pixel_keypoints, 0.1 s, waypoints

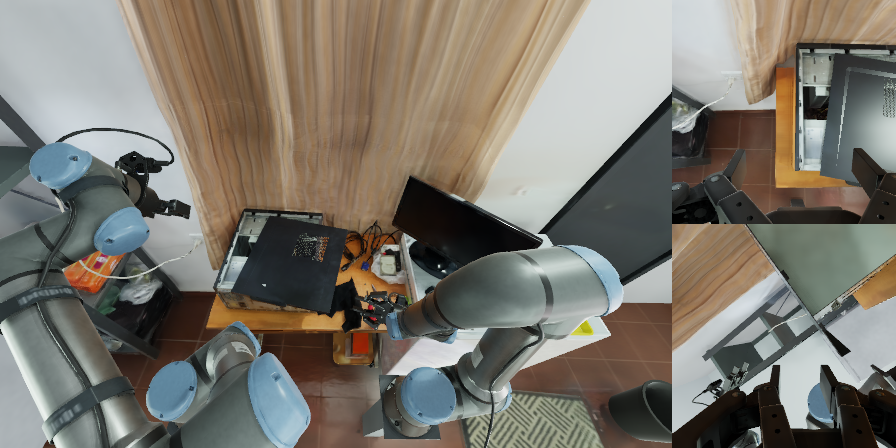R 72 269 896, -95 -26 14, -23 95 22, 36. L -448 -23 717, -3 23 97, 100 2 2, 88. Camera 1075, 3 -65 -76

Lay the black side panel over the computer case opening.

R541641527509624515508632538
